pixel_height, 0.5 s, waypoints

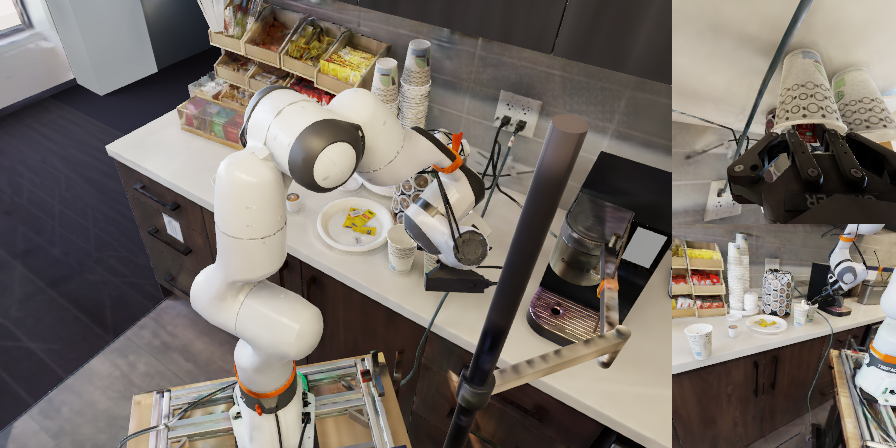R 265 918 926, 3 69 72, -100 -1 5, 30. Camera 1022, 0 67 74, 100 0 0

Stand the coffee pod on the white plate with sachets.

R439246104499501499515
